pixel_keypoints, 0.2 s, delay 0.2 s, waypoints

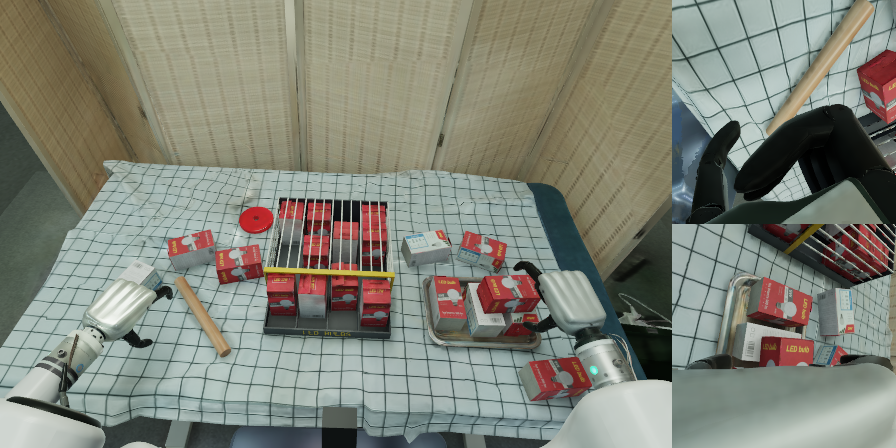R 359 139 747, -46 19 87, -11 -98 15, 96, tips -16 72 137, -24 156 139, -30 84 91, -39 83 66, -55 82 58. L -351 186 769, 32 46 83, 28 -88 38, 80, tips 2 75 137, 15 145 149, 20 81 84, 34 84 73, 49 86 63. Camera 827, 2 -66 -75

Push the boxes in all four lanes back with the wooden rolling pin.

L299607527352612518325672522t500504498i501495500
